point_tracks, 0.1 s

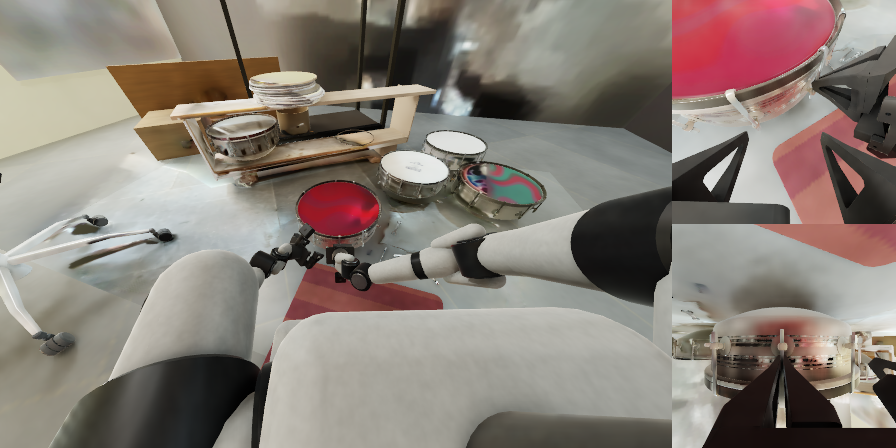R 13 93 763, -1 -24 97, -100 2 -1, 4. L -86 101 748, 60 4 80, 66 54 -52, 89. Base. Camera 739, -1 -69 -73
0: (340.3, 259.5, 0.647)
1: (342.2, 246.8, 0.763)
2: (336.4, 246.9, 0.763)
10: (290.4, 251.6, 0.652)
11: (322.9, 258.0, 0.720)
12: (306.4, 241.3, 0.777)
base: (0.000, 0.000, 0.000)

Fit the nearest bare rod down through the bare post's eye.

0: (340.2, 259.5, 0.647)
1: (345.5, 246.7, 0.763)
2: (333.0, 247.0, 0.763)
10: (290.3, 251.6, 0.652)
11: (322.8, 258.0, 0.720)
12: (306.3, 241.4, 0.777)
